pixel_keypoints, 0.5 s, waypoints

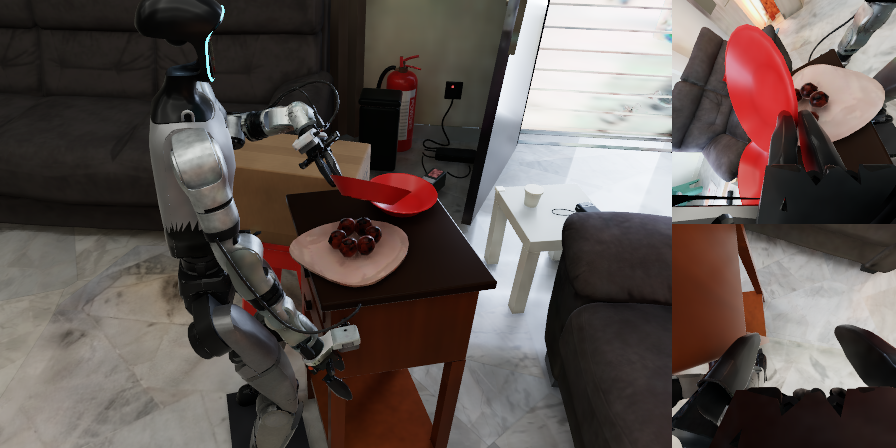R 16 321 1123, 57 70 43, 13 43 -89, 78. L -1 -93 1159, 47 85 -25, -80 53 28, 6. Camera 1509, 0 -80 -60

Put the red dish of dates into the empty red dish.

R473680500 L498357553527420601534413599
